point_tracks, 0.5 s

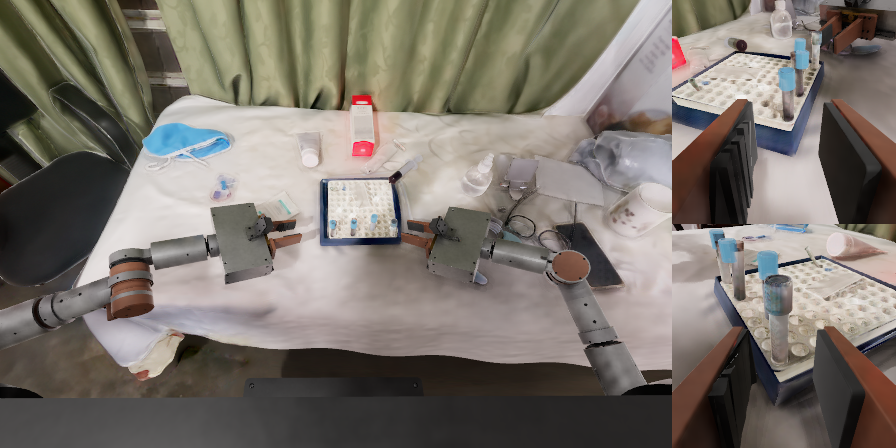R 161 17 688, -85 -20 49, 45 -75 48, 27. L -89 16 649, 89 -16 43, 37 80 -48, 26. Base. Head 0 58. Camera 646, 1 -53 -85
0: (469.4, 244.8, 0.630)
1: (406.8, 240.3, 0.677)
2: (414.3, 223.7, 0.700)
10: (231.0, 242.7, 0.598)
11: (295.5, 241.5, 0.638)
12: (288.6, 223.0, 0.660)
base: (0.000, 0.000, 0.000)
head: (0.000, 1.008)

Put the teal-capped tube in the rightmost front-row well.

0: (505.6, 247.0, 0.587)
1: (436.3, 241.8, 0.635)
2: (443.1, 224.4, 0.657)
10: (231.1, 242.7, 0.598)
11: (295.5, 241.3, 0.638)
12: (288.7, 223.0, 0.660)
base: (0.000, 0.000, -0.001)
